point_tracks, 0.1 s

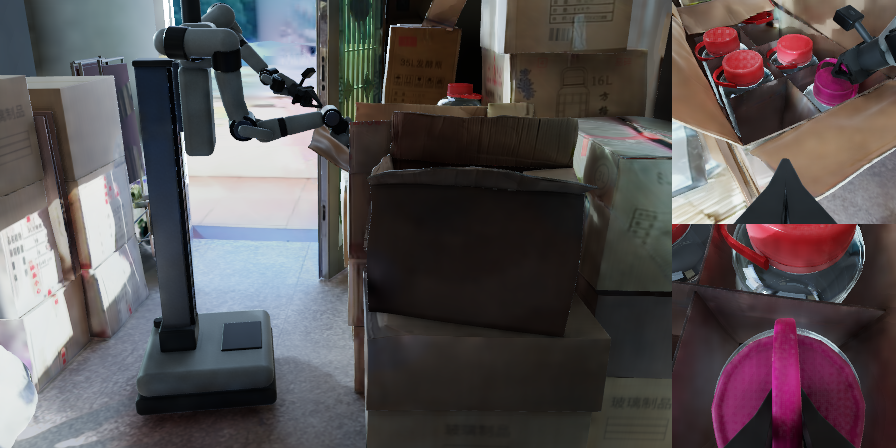R 140 -186 1997, 66 68 32, 11 33 -94, 11. L -61 -443 2208, 77 53 -35, -55 28 -79, 0. Base. Camera 1370, 0 -94 -34
0: (354.6, 143.2, 1.959)
1: (376.7, 167.9, 2.012)
2: (378.4, 170.2, 1.983)
10: (295.7, 90.7, 2.250)
11: (318.1, 105.7, 2.200)
12: (321.2, 105.0, 2.216)
base: (0.000, 0.000, 0.000)

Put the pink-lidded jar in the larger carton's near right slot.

0: (352.7, 145.2, 1.965)
1: (374.5, 170.4, 2.015)
2: (375.6, 171.9, 1.996)
